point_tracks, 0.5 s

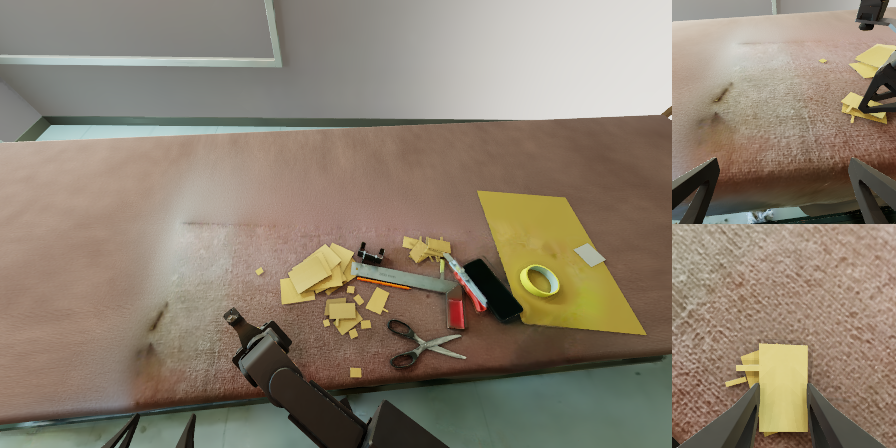R -175 279 578, -33 28 90, 67 -60 43, 35. L -316 362 453, -1 -59 81, 100 3 3, 99. Camera 658, 1 -55 -84
0: (264.4, 353.8, 0.469)
1: (251.1, 353.7, 0.566)
2: (270.3, 334.4, 0.590)
10: (116.6, 525.4, 0.356)
11: (196.2, 422.3, 0.455)
12: (129.4, 422.0, 0.451)

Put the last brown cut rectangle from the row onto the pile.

0: (262.4, 353.2, 0.466)
1: (246.8, 355.1, 0.560)
2: (270.6, 330.6, 0.590)
10: (116.7, 525.2, 0.356)
11: (196.2, 422.2, 0.455)
12: (129.5, 422.0, 0.451)
